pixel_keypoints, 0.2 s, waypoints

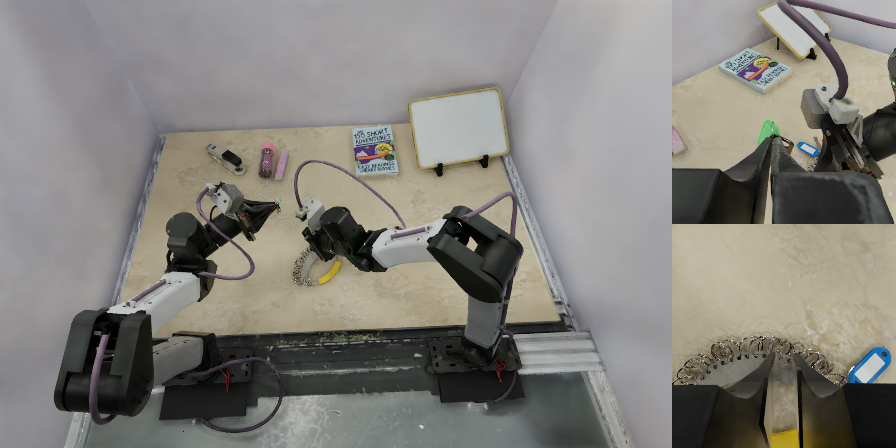R -58 54 940, -63 -12 76, 61 -68 40, 13. L -148 -43 804, 75 -60 29, 66 63 -40, 2. Camera 879, -1 -52 -86

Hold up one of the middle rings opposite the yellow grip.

R506540507474534508480524505 L389535520436502540433495536
